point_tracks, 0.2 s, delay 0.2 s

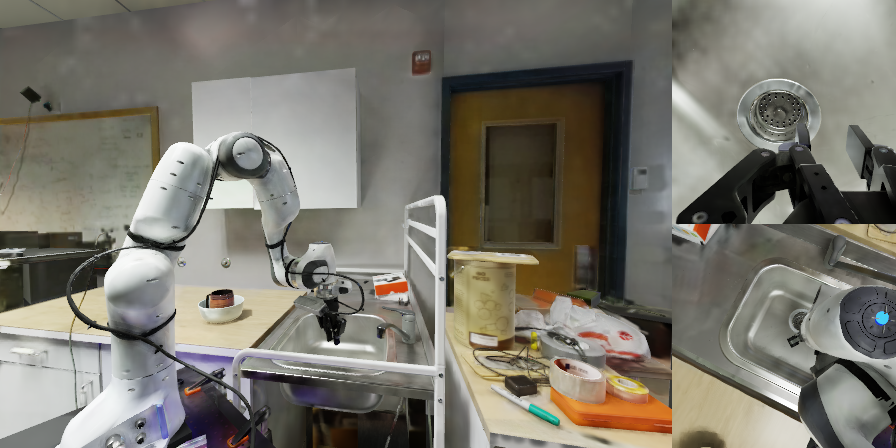R -10 404 934, 13 98 13, -68 -1 73, 34. Camera 428, -1 -100 -4
0: (328.8, 307.0, 0.919)
1: (338.6, 341.9, 0.914)
2: (328.2, 336.9, 0.954)

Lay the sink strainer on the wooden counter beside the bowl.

0: (340.3, 322.4, 0.928)
1: (349.6, 356.9, 0.925)
2: (338.5, 351.3, 0.963)
